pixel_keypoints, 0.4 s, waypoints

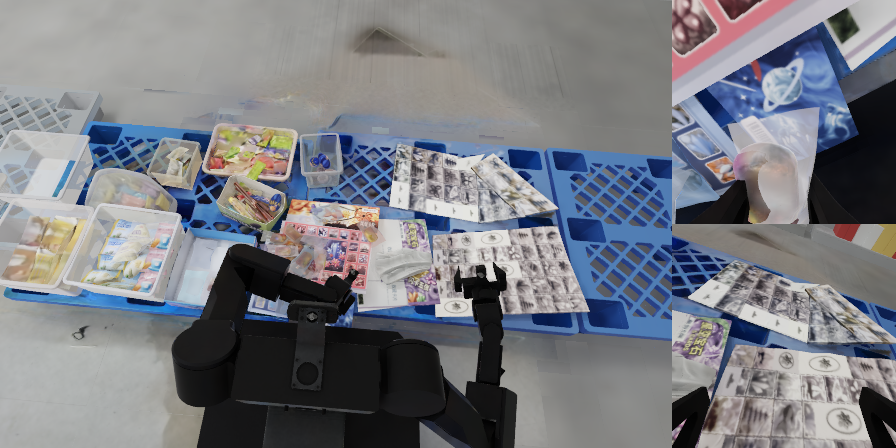R 433 135 1213, 8 -68 73, 96 -14 -24, 99. L -3 265 1277, -5 47 88, 81 53 -24, 35. Camera 1348, 2 -46 -89

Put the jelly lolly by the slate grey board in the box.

L502605494506627495494616494
